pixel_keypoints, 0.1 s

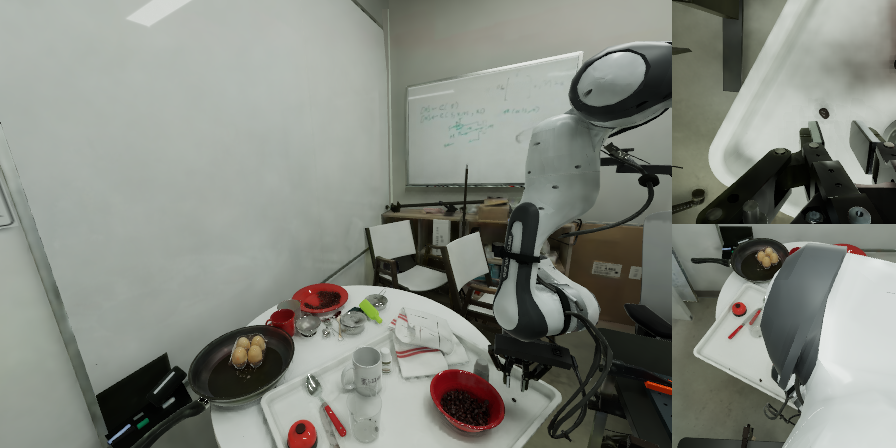R 454 403 680, 7 97 23, -88 -5 47, 24. Camera 640, -6 -97 -24

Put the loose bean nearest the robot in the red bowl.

R683680505687743509670737504
